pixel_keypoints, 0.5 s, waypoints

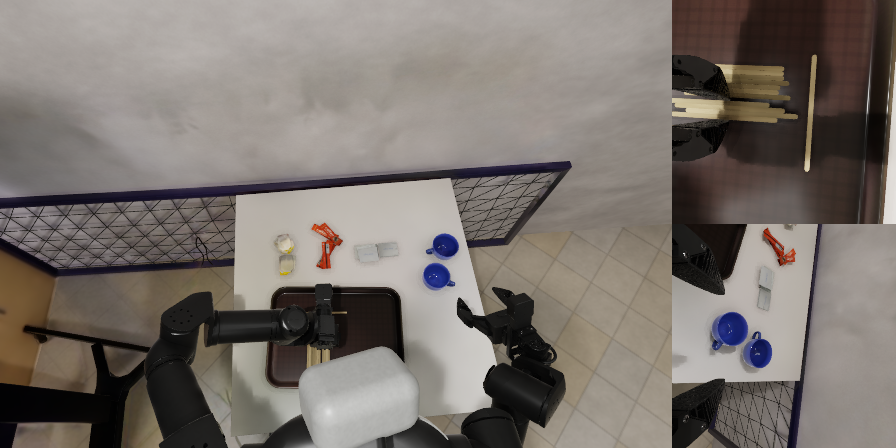R 369 181 1099, -22 -44 87, 96 -26 11, 92. L -31 368 1259, 1 44 90, 100 -2 0, 21. Camera 1316, -1 -44 -90

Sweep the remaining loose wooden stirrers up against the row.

L489669505496680504485680504
